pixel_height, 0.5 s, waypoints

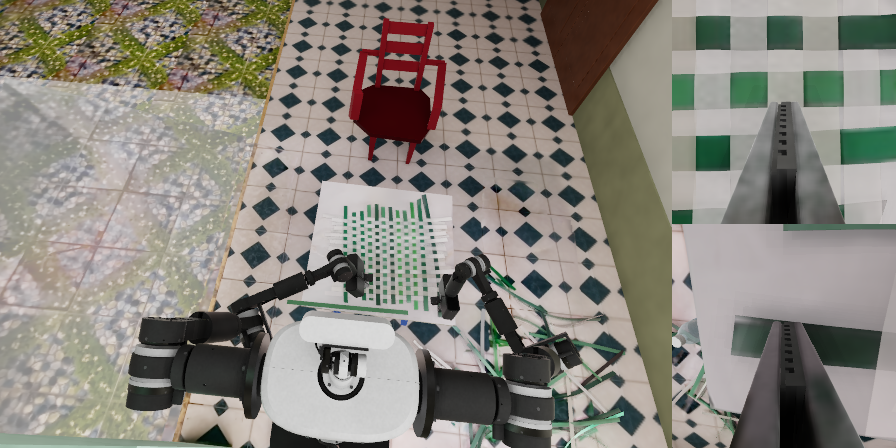R 441 1445 463, -1 99 -14, 5 14 99, 0. L 154 1448 560, 45 89 -2, -4 0 -100, 0. Camera 1465, 2 87 50, 100 -3 0

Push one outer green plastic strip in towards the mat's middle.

R441309017500500500500 L366285018500500501501
